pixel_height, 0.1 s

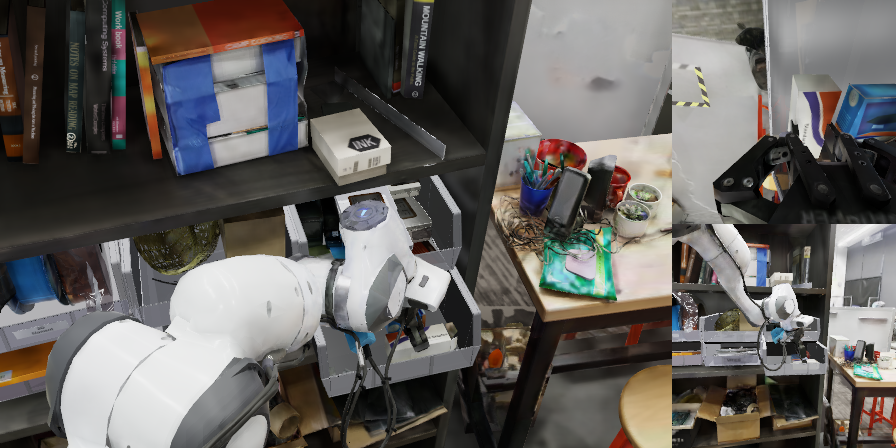R 137 951 755, 29 95 12, -26 -4 96, 35. Camera 1013, 0 67 74, 100 0 0

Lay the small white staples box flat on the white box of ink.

R416338058500500501466
